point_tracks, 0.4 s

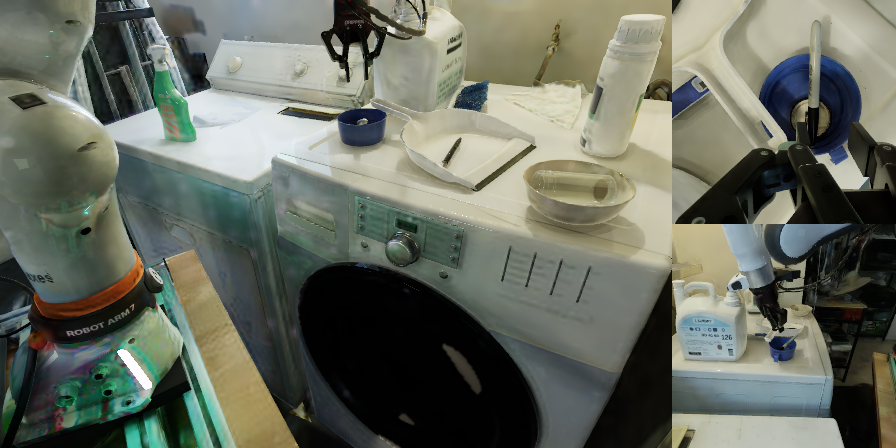R 44 -311 843, 9 97 22, -99 10 -3, 35. Camera 346, -7 -83 -56
0: (352.2, 13.6, 0.817)
1: (369.9, 74.6, 0.844)
2: (343.9, 76.9, 0.842)

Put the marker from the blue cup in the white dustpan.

0: (353.5, 39.0, 0.820)
1: (370.0, 99.0, 0.847)
2: (347.0, 101.2, 0.845)
